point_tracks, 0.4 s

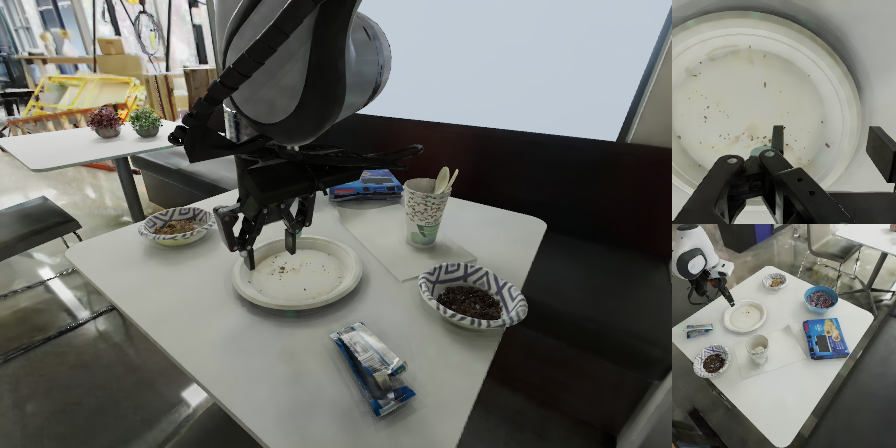R -98 47 492, -6 84 54, -79 28 -54, 64. Camera 345, 0 -89 -45
0: (266.9, 182.3, 0.428)
1: (294.9, 246.3, 0.515)
2: (244.3, 265.0, 0.470)

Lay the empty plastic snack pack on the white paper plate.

0: (301.4, 184.7, 0.387)
1: (334.1, 261.5, 0.458)
2: (277.4, 280.8, 0.418)
